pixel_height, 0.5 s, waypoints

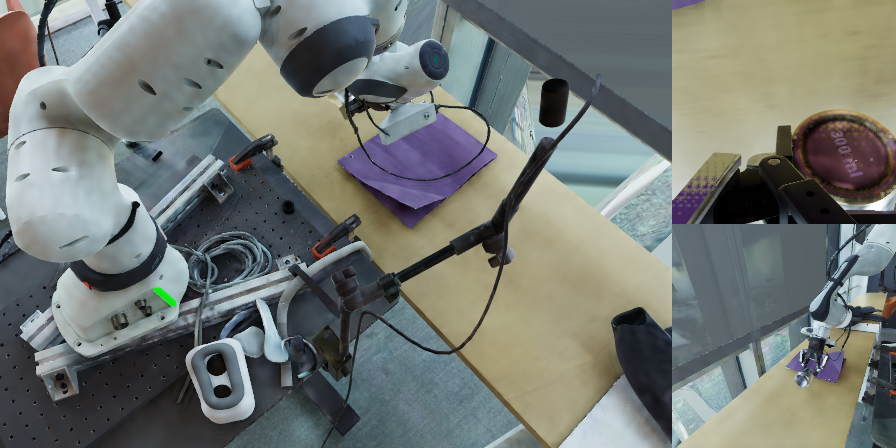R 47 918 865, -36 82 45, -82 -5 -57, 58. Camera 990, 0 86 51, 100 0 0

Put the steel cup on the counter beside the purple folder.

R358111045507500499460
